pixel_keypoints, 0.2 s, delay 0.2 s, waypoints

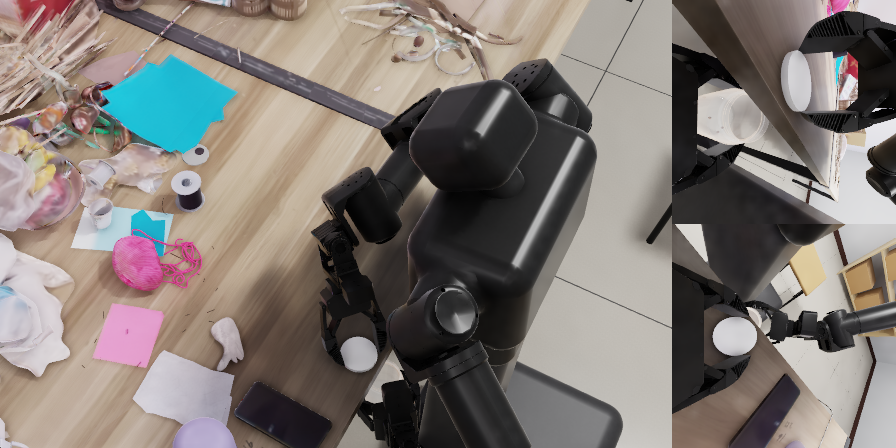R 45 245 1824, 23 92 31, -93 30 -20, 68. L 86 301 1928, -18 -51 84, 98 -17 11, 79. Camera 1675, 0 -55 -84

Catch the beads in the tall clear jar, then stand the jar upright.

R531624494565701494523723495 L558791500564723500523735500
